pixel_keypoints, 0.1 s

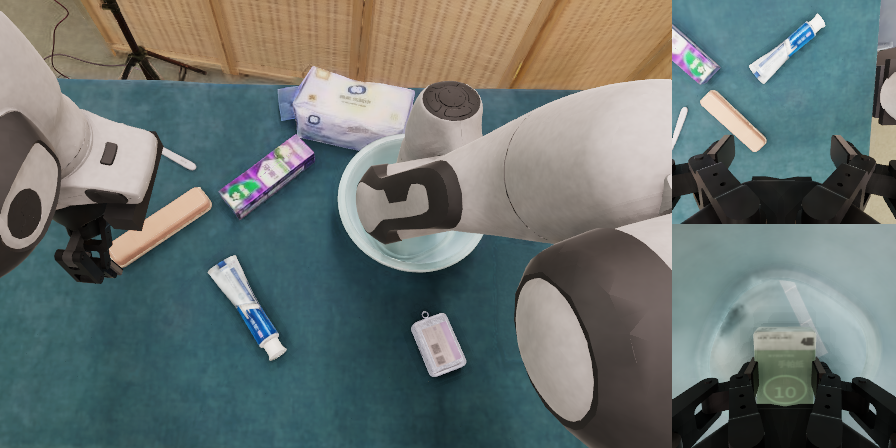R 133 -27 893, -2 37 93, 88 45 -17, 43. L -252 11 580, -3 40 92, -8 91 -40, 85. Camera 848, 2 -38 -93

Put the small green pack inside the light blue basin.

R585433496567474492578482500
